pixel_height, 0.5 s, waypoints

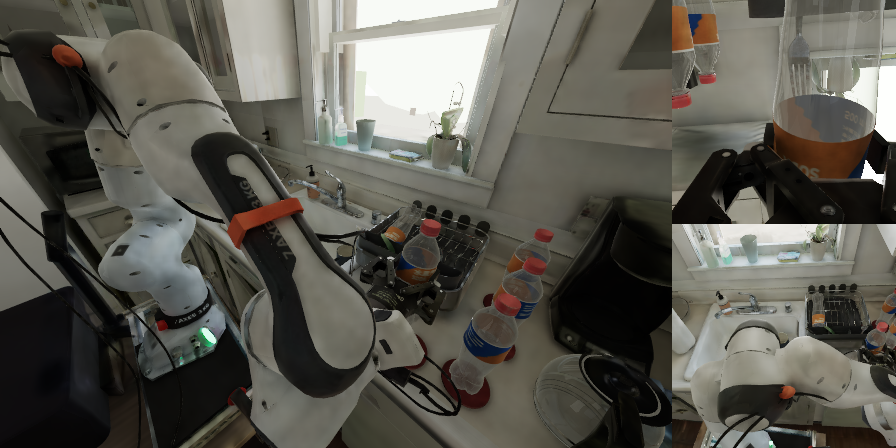R 158 314 343, 66 -3 75, -75 -6 65, 66. Camera 563, 0 54 84, 100 0 0

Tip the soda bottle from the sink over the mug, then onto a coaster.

R423297181503512488460
